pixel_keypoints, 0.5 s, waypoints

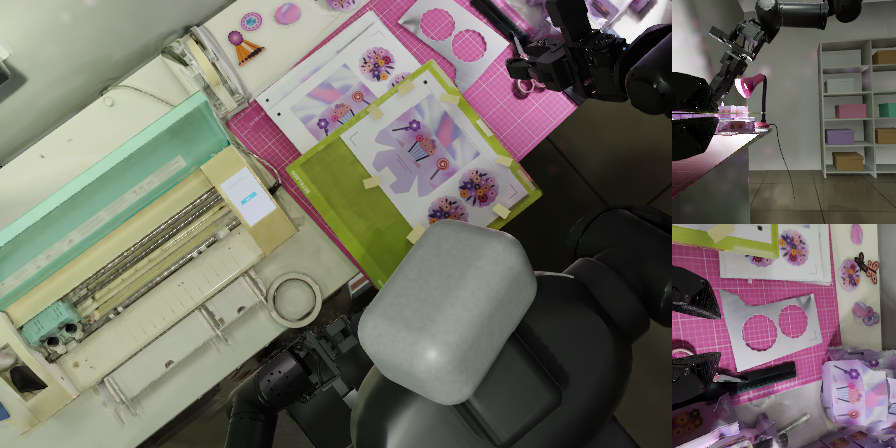R 333 -305 1256, -32 -31 90, 82 -56 10, 33. L 121 116 1243, 80 -59 9, -1 14 99, 2. Camera 1317, 0 -17 -98

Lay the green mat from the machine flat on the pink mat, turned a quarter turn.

R721260500669263500694238500 L514658550564600548565600553
